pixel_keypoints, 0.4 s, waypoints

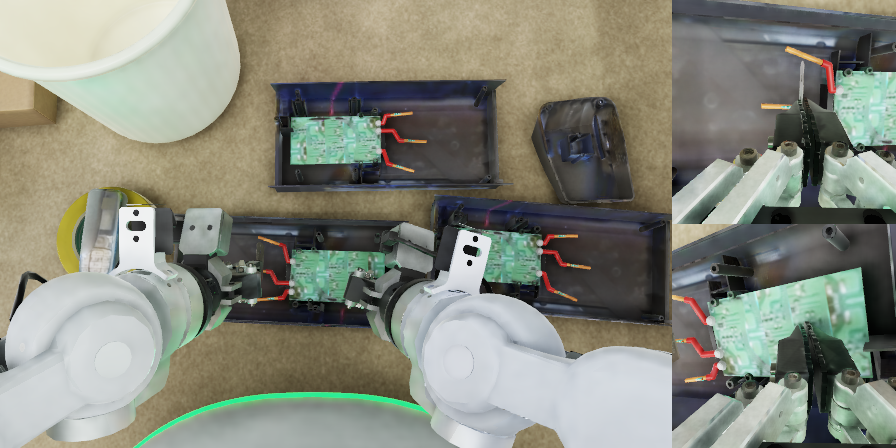R 25 64 683, -29 -11 95, 91 29 30, 0. L -93 50 668, 25 -10 96, 97 -1 -25, 0. Camera 713, -4 -18 -98

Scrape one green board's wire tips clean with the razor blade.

R560615502515577503530584502 L376606515429575513417574511
